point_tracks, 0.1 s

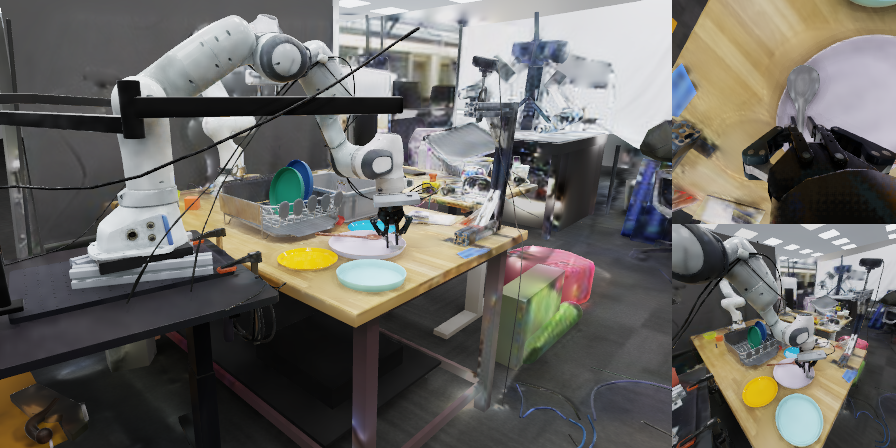R 178 61 1426, 7 96 28, -100 7 1, 26. Camera 476, 0 -96 -28
0: (390.7, 206.6, 1.393)
1: (399.3, 242.7, 1.426)
2: (384.9, 243.7, 1.427)

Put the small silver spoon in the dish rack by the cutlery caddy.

0: (390.6, 207.3, 1.392)
1: (399.3, 243.4, 1.425)
2: (384.8, 244.5, 1.426)
